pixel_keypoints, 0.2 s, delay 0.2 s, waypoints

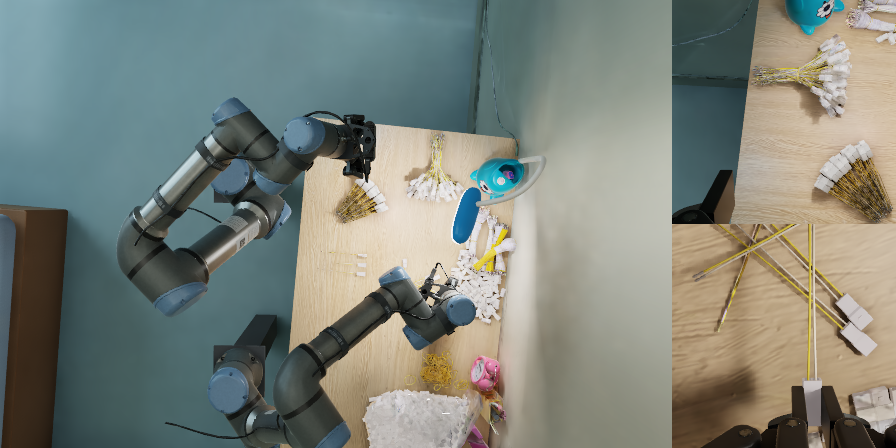R 321 215 1932, -1 -3 100, 37 -93 -2, 10. L 78 -183 1557, 49 0 87, -2 100 2, 87. Camera 1995, 0 3 -100

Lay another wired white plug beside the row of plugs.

R612614499604610499607600499 L509381500531424500532354500
